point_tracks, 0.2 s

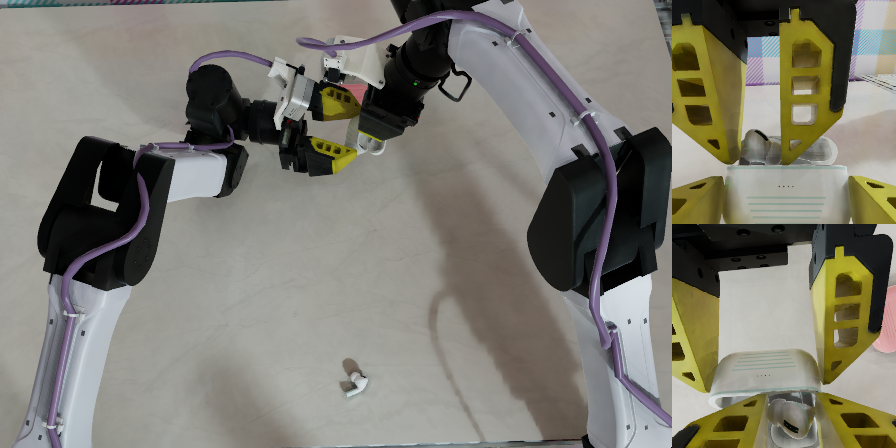R 45 -137 815, -40 34 85, 22 -87 45, 23. L 21 -120 828, 99 13 -11, -16 89 -42, 59. Camera 795, -1 -42 -91
0: (418.0, 66.8, 0.712)
1: (367.6, 131.3, 0.805)
2: (374.0, 105.1, 0.824)
10: (263.3, 122.1, 0.841)
11: (347.6, 158.2, 0.811)
12: (356.9, 107.9, 0.845)

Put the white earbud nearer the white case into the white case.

0: (418.2, 66.4, 0.712)
1: (366.3, 135.5, 0.802)
2: (375.1, 100.1, 0.828)
10: (265.3, 123.0, 0.841)
11: (350.0, 155.9, 0.814)
12: (358.3, 114.0, 0.842)
